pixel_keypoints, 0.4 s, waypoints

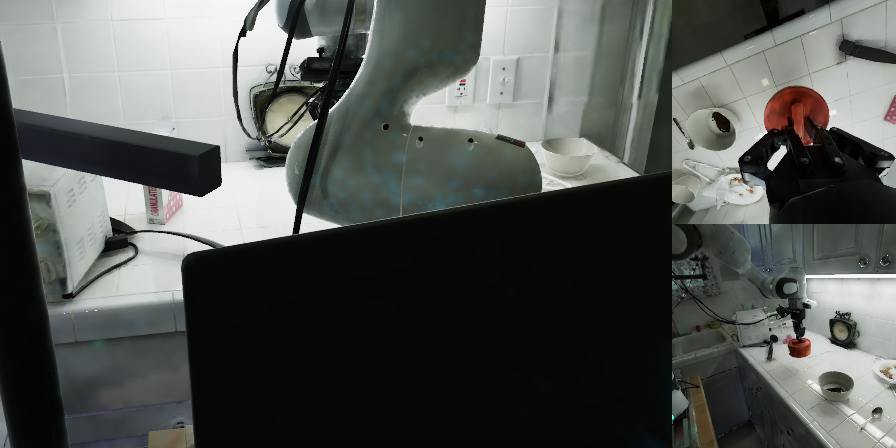R 15 -140 1420, 2 91 41, -99 -4 13, 23. Camera 648, 0 -90 -43

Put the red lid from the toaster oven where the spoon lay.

R519336517524429518513428517
